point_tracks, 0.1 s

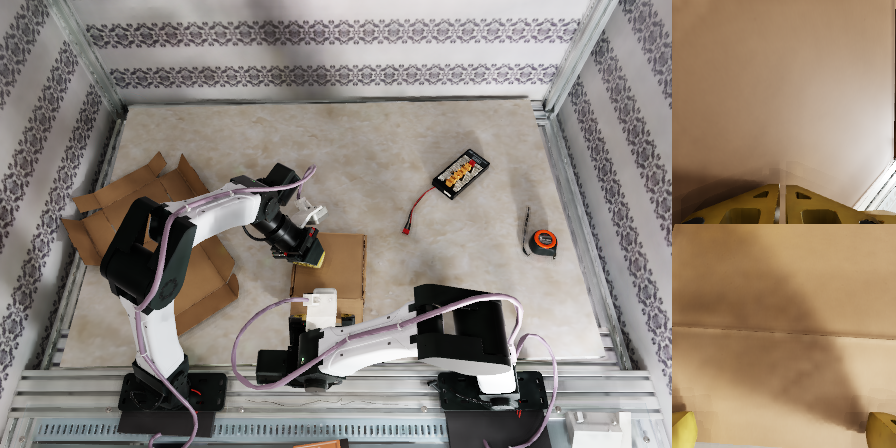R -25 190 948, 2 -30 95, 100 -1 -3, 69. L -40 81 997, 60 59 54, 69 -4 -72, 0. Camera 966, -2 -50 -87
0: (320.1, 352.9, 0.834)
1: (301.2, 319.5, 0.950)
2: (345.9, 319.2, 0.947)
10: (278.6, 229.5, 0.932)
11: (319.9, 263.0, 0.990)
12: (313.6, 262.8, 1.004)

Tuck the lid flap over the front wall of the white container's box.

0: (324.7, 345.1, 0.862)
1: (307.2, 315.9, 0.980)
2: (351.0, 316.9, 0.976)
10: (277.5, 232.2, 0.934)
11: (317.5, 266.1, 0.994)
12: (310.9, 266.0, 1.008)
